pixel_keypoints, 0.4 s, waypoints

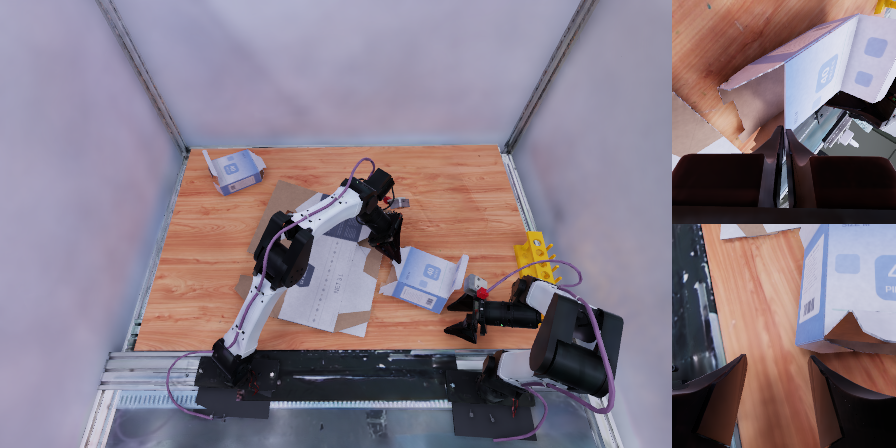R 290 240 918, -88 5 48, 30 -72 63, 61. L 166 89 970, 66 63 41, 62 -14 -77, 2. Camera 953, -2 -53 -85

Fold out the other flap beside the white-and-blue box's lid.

R664648498611665495615620501 L534509500562550504558551497
